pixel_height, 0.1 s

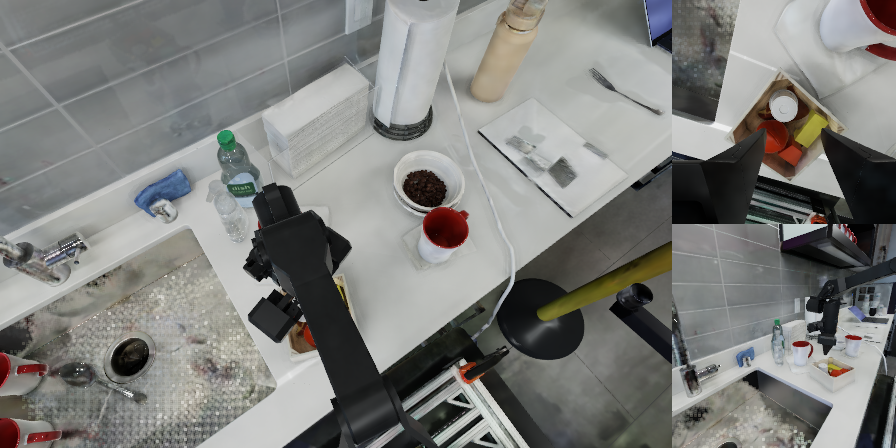R -54 619 170, -4 100 5, 59 -1 81, 50. Camera 750, 0 90 44, 100 0 0

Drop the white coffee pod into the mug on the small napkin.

R300295131499494500501
